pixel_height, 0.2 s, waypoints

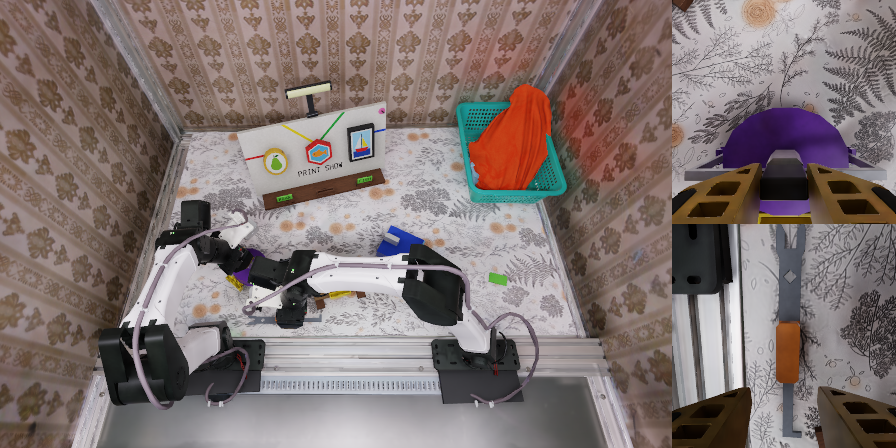R -137 882 256, -24 97 -7, -2 7 100, 37. L -256 846 394, 33 89 32, 76 -5 -65, 24. Camera 949, -2 87 49, 100 3 0

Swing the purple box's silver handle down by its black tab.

R289312067500501500501 L242250111506499501489
